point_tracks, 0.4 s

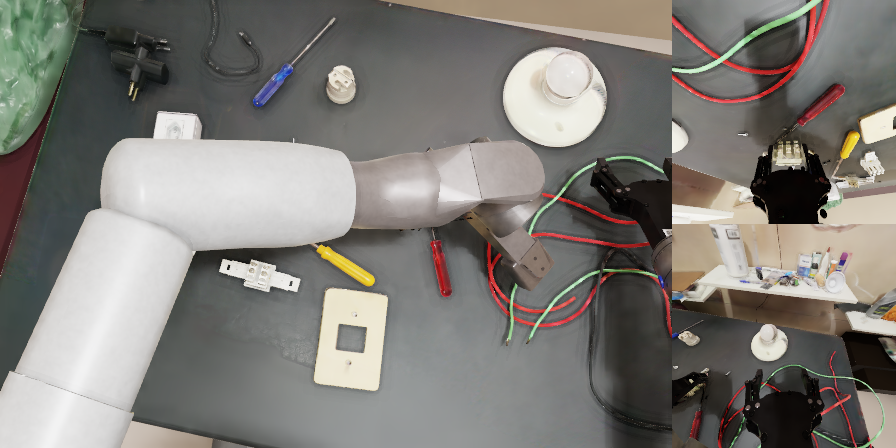R 342 -63 874, -2 -63 78, 100 -1 1, 70. L 102 -30 996, -21 6 98, -66 73 -18, 51. Camera 986, 0 -24 -97
0: (674.0, 236.0, 0.781)
1: (596.9, 168.6, 0.873)
2: (675.6, 168.1, 0.874)
10: (446.8, 191.9, 0.879)
11: (397.2, 220.8, 0.990)
12: (432.0, 181.1, 1.003)

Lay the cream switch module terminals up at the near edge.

0: (673.7, 236.1, 0.781)
1: (596.8, 168.7, 0.873)
2: (675.5, 168.2, 0.874)
10: (446.4, 191.2, 0.880)
11: (403.3, 212.2, 0.993)
12: (424.6, 187.8, 1.001)
